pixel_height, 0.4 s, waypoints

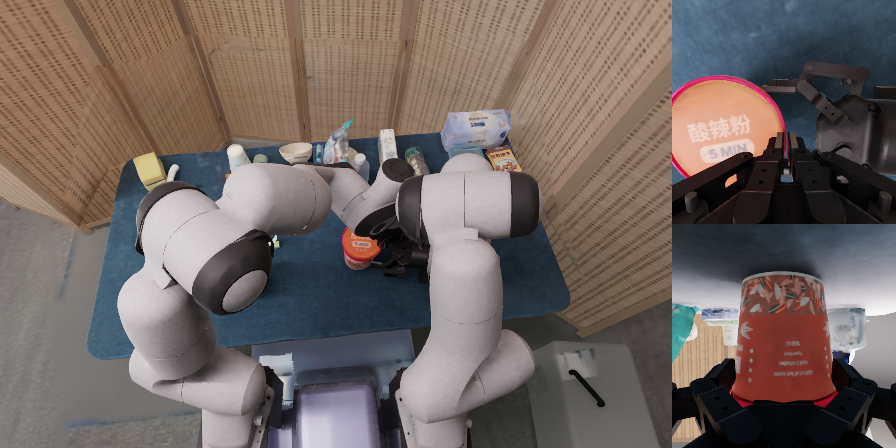R 102 1032 498, -95 19 26, -27 -1 -96, 85. L 120 979 492, 0 100 0, 96 0 -27, 4. Camera 1117, -1 87 49, 100 1 0

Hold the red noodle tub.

R372250073500499499499 L392241160500500499496
